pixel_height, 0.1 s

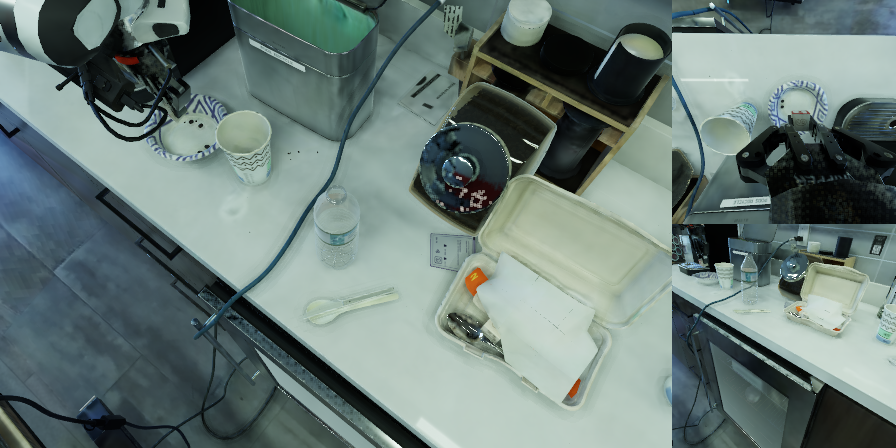R -273 638 547, 5 100 7, -78 -1 62, 30. Camera 752, 0 89 45, 100 1 0

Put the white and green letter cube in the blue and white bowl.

R175102115499501499470
